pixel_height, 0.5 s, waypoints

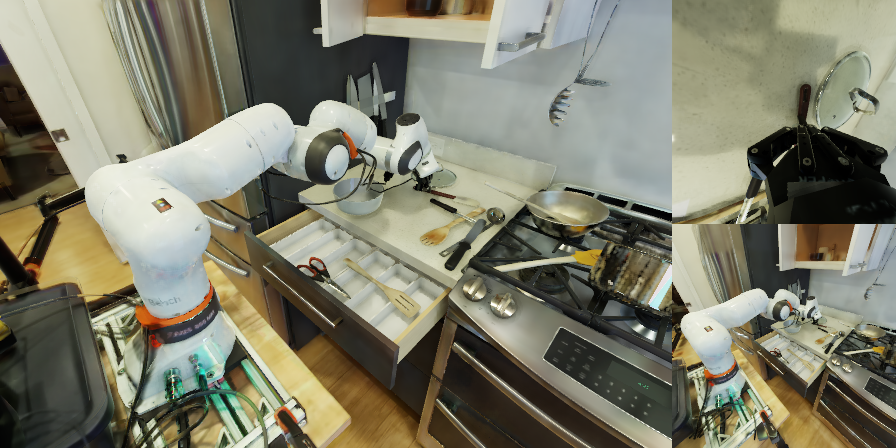R 323 607 1075, 35 88 33, 46 -47 75, 0. Camera 627, -2 58 82, 100 3 0

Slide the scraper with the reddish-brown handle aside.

R427191016494490502500
